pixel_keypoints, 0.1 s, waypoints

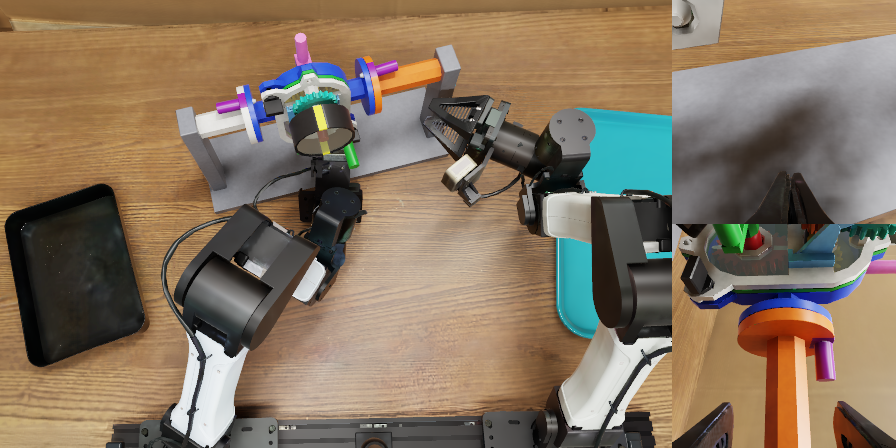R 143 -159 815, -89 -42 16, -2 -32 -95, 49. L -5 -88 966, 4 -73 68, 100 3 -3, 3. Camera 908, -2 -33 -94

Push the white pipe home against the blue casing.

R675386500594356503601318497 L493516494504440495488439495
